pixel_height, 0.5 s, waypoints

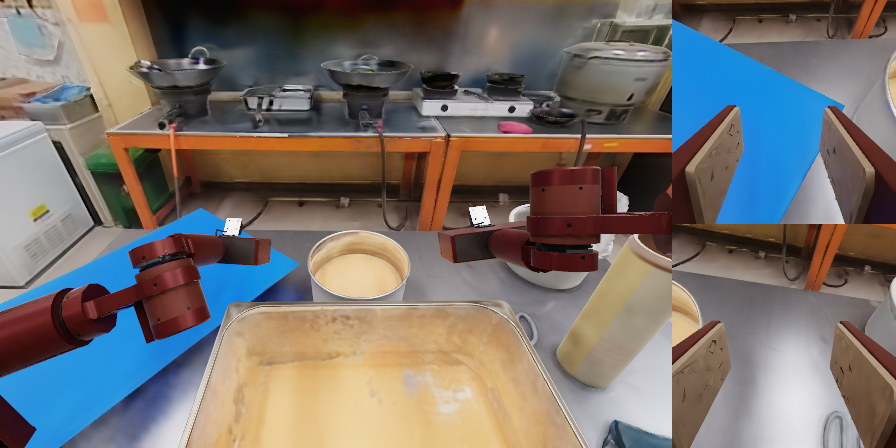R 249 370 491, 5 53 85, 99 -14 3, 44. L -185 407 501, 6 62 79, 100 1 -9, 35. Base. Camera 614, 0 57 82, 100 1 0

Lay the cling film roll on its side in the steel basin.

R550225310506506498506 L168252243505491499507 B500500501
